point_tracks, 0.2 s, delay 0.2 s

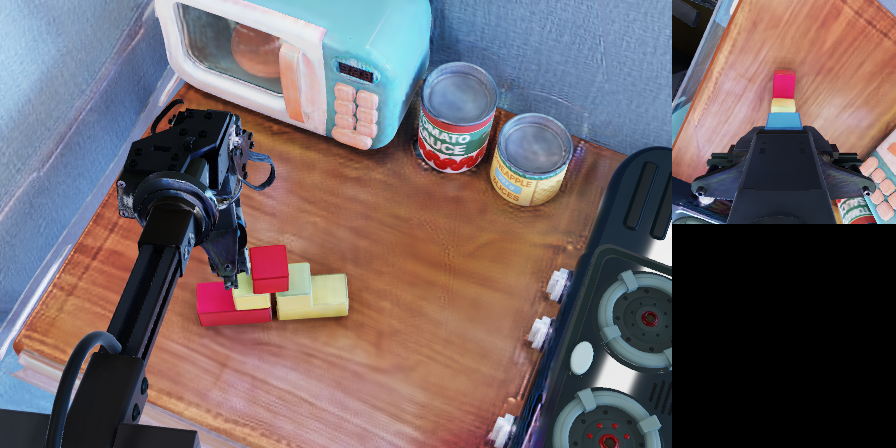R -83 16 821, 0 46 89, -15 -88 45, 29. Camera 862, 0 -46 -89
0: (211.7, 164.4, 0.714)
1: (231.0, 273.0, 0.810)
2: (224.4, 216.4, 0.832)

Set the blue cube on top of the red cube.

0: (248.7, 163.9, 0.719)
1: (260.6, 255.4, 0.821)
2: (258.7, 232.3, 0.830)
